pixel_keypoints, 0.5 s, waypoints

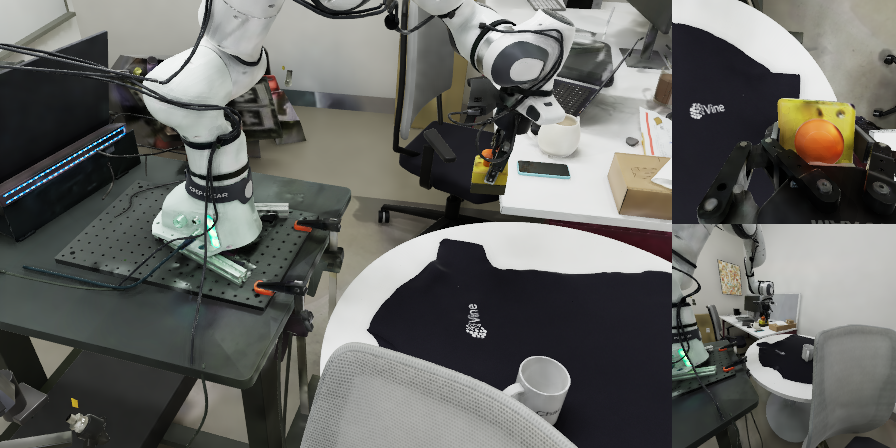R 329 -112 1291, -21 75 62, 24 -58 78, 76. Camera 907, 0 -80 -61

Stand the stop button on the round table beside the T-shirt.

R684428595662498604662477577
